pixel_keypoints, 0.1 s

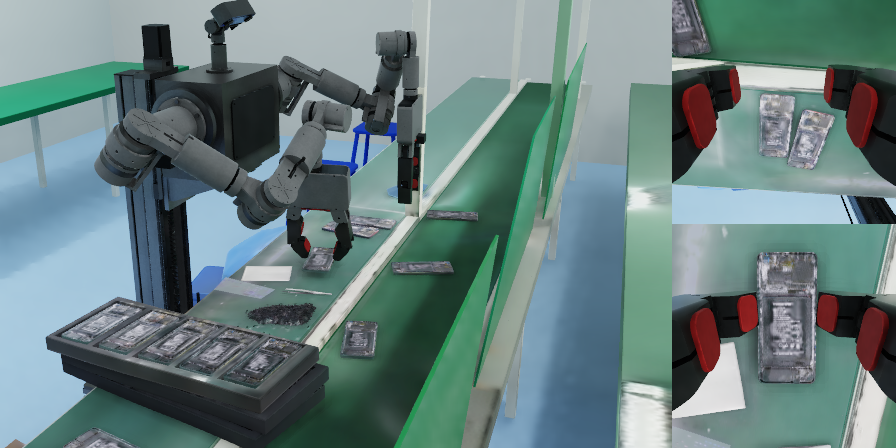R -41 80 2131, 5 77 64, 98 7 -17, 51. L 222 -96 2349, 2 94 35, -31 34 -89, 106. Camera 836, 0 -94 -34

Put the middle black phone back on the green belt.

R482492499475540499496542500 L573396500568462500577444500
